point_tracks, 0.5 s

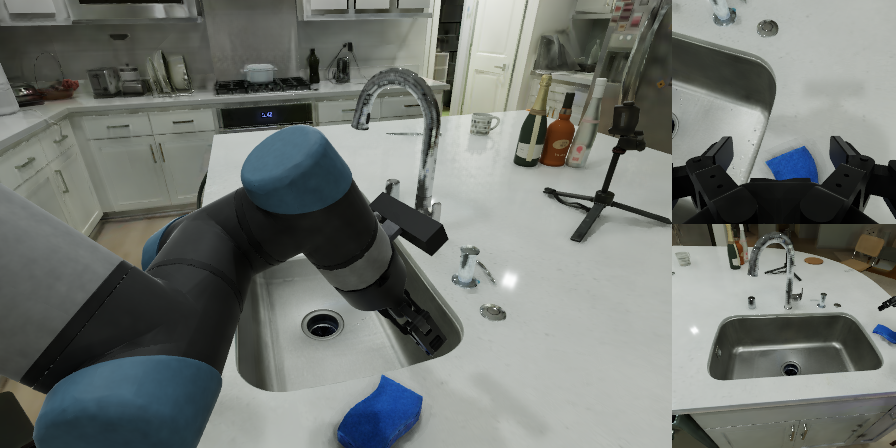R 90 129 471, 44 61 66, 54 41 -73, 85. Camera 487, -2 -87 -49
0: (370.8, 275.8, 0.392)
1: (380.2, 300.3, 0.510)
2: (435.5, 350.0, 0.433)

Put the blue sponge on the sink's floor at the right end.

0: (326.8, 352.8, 0.351)
1: (338.3, 366.0, 0.467)
2: (397.3, 428.6, 0.394)
